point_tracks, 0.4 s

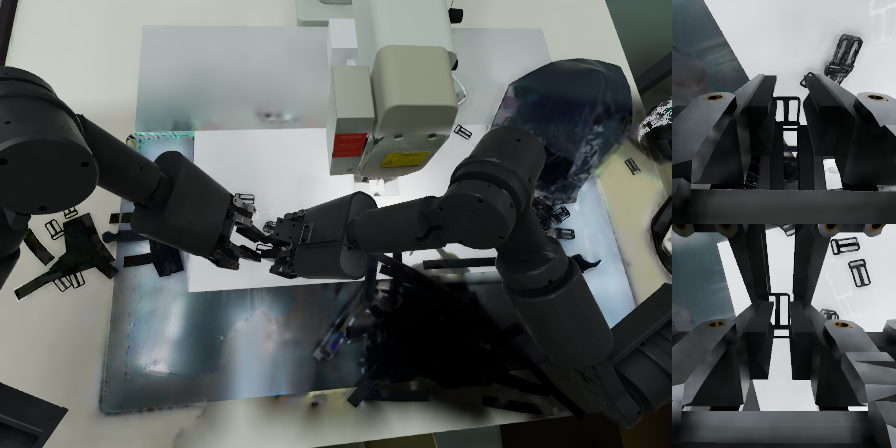R -96 37 555, -60 13 79, 21 -93 31, 10. L -128 35 569, 32 35 88, 21 -93 30, 18. Camera 640, 9 -29 -95
0: (317.7, 241.1, 0.461)
1: (270.4, 257.8, 0.550)
2: (275.5, 239.0, 0.560)
10: (204.4, 217.9, 0.463)
11: (257.1, 234.8, 0.574)
12: (250.3, 257.9, 0.563)

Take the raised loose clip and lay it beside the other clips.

0: (317.6, 240.3, 0.460)
1: (268.1, 264.0, 0.546)
2: (277.1, 231.0, 0.562)
10: (204.7, 217.7, 0.463)
11: (256.9, 236.0, 0.574)
12: (250.8, 256.7, 0.563)
